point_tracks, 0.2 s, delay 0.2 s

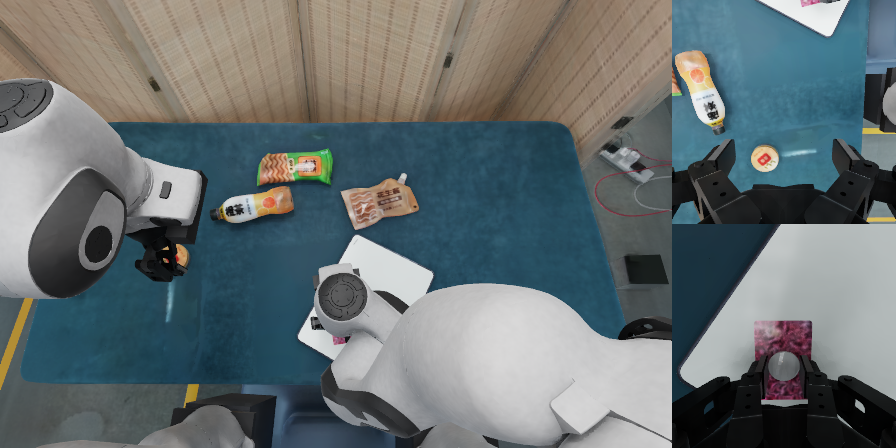R 15 219 810, 2 36 93, 99 -16 4, 27. L -242 30 584, 4 38 93, -5 93 -37, 85. Camera 867, -1 -37 -93
0: (342.7, 315.2, 0.698)
1: (332.3, 324.0, 0.809)
2: (353.2, 320.3, 0.811)
10: (146.8, 212.5, 0.473)
11: (179.0, 274.6, 0.564)
12: (192.5, 213.0, 0.604)

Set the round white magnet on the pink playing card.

0: (342.7, 315.7, 0.701)
1: (334.3, 324.2, 0.812)
2: (350.7, 321.2, 0.814)
